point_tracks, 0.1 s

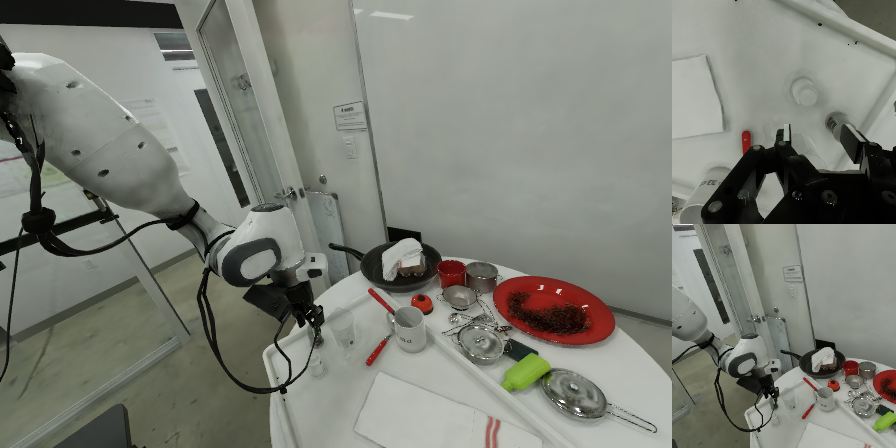R -68 267 646, 21 89 41, -74 -13 66, 52. Camera 637, -22 -89 -40
0: (296.6, 291.3, 0.597)
1: (319.2, 333.1, 0.623)
2: (300.5, 322.1, 0.670)

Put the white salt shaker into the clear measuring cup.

0: (294.6, 297.1, 0.598)
1: (321.9, 341.7, 0.612)
2: (295.0, 325.4, 0.680)
